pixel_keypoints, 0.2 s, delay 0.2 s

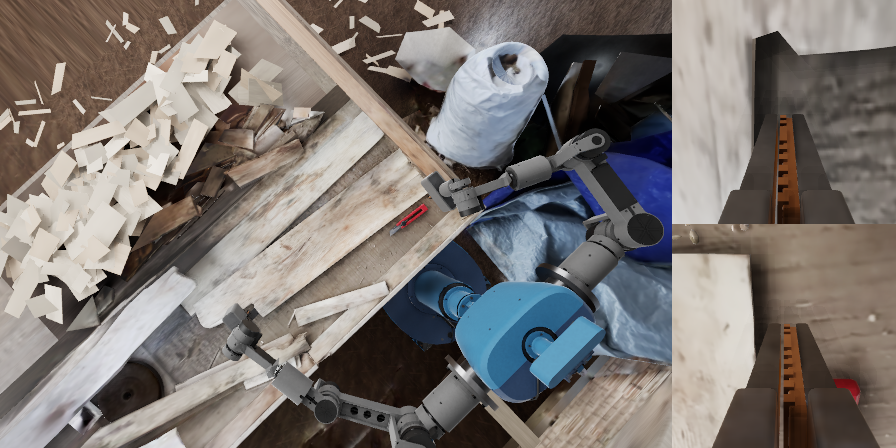R 354 -104 1273, -1 4 100, 61 79 -2, 0. L -328 329 1258, -12 -11 99, 60 79 16, 0. Camera 1306, 0 -4 -100

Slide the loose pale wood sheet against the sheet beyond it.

R604452504593455503596461503 L407652504413635504410629504
